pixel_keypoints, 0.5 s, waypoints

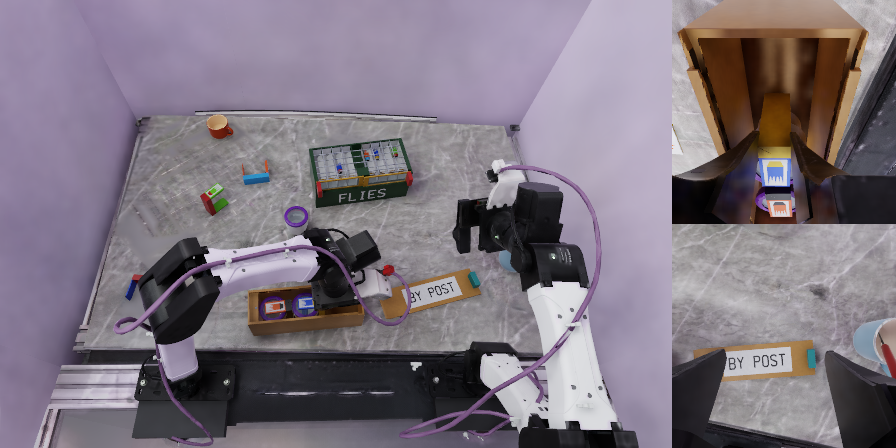R 283 9 844, -16 -32 93, 98 -15 12, 84. L -24 171 933, 14 48 87, 10 86 -49, 26. Camera 965, 2 -51 -86

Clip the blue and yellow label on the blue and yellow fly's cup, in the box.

R673541500 L479586500490635496488595504
